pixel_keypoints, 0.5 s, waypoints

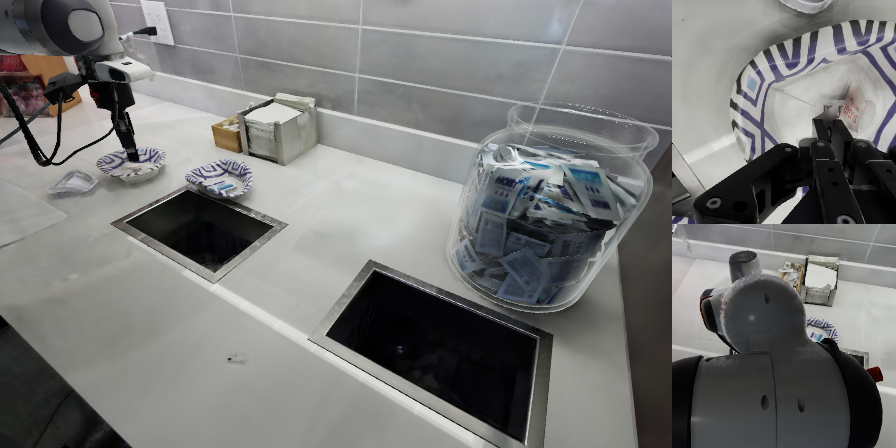R -474 -160 767, -4 82 57, -51 -51 69, 10. Camera 395, 2 -80 -60

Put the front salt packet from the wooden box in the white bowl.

R279329506299409514299404505
